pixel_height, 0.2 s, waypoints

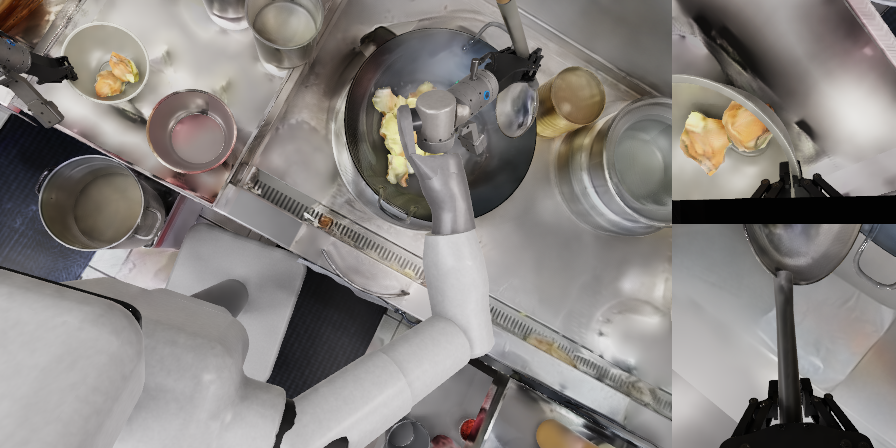R 422 578 352, 77 21 61, -59 60 54, 21. L -497 922 413, 21 95 22, -89 28 -35, 2. Camera 993, 14 99 8, 99 -14 0

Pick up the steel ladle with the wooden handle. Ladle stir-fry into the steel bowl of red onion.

R529053415500500500479 L074078070499499498498
